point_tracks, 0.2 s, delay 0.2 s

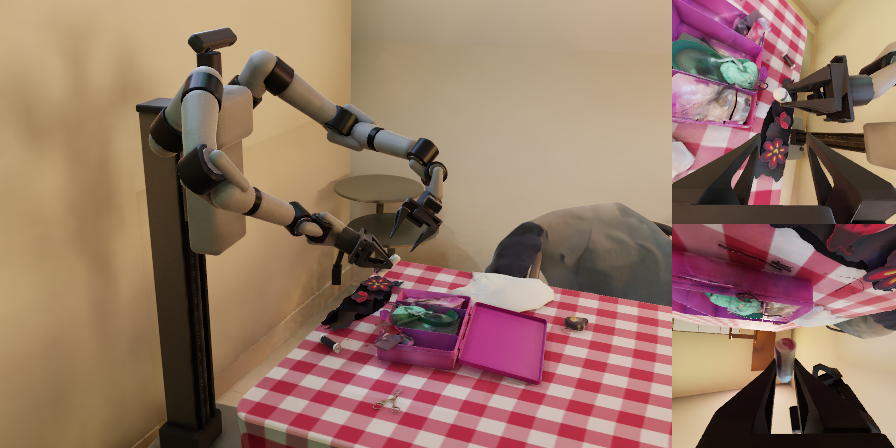R 123 92 1803, 87 48 9, 6 -28 96, 20. L 164 41 1852, -56 79 -25, -81 -58 -2, 56. Camera 837, 0 -94 -34
0: (343.9, 238.5, 1.793)
1: (387.8, 265.6, 1.784)
2: (387.6, 260.0, 1.823)
10: (429.3, 202.5, 1.883)
11: (390.6, 231.7, 1.852)
12: (415.9, 249.9, 1.853)

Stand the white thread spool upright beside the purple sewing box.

0: (342.3, 238.8, 1.795)
1: (386.0, 265.8, 1.788)
2: (386.0, 260.8, 1.822)
10: (431.2, 209.6, 1.875)
11: (393.9, 233.3, 1.819)
12: (415.9, 254.8, 1.831)
